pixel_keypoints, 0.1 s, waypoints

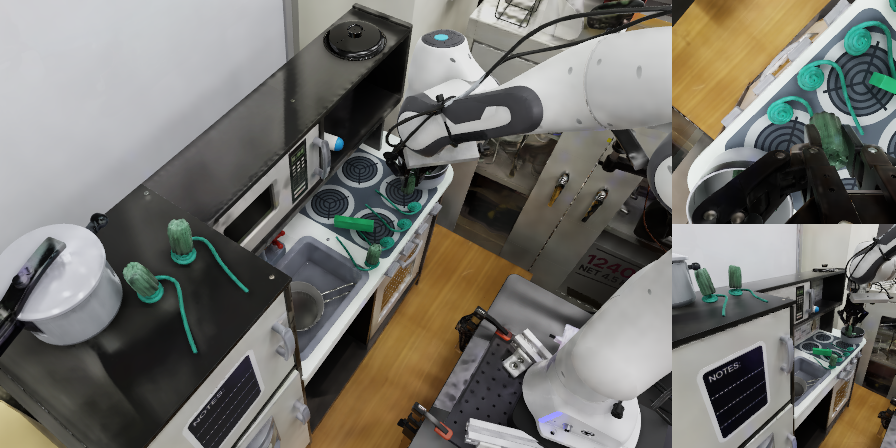R 159 -93 1093, -3 60 80, -98 13 -14, 21. Camera 964, 0 -59 -81

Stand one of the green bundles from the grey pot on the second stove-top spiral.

R573403490567462490558465490
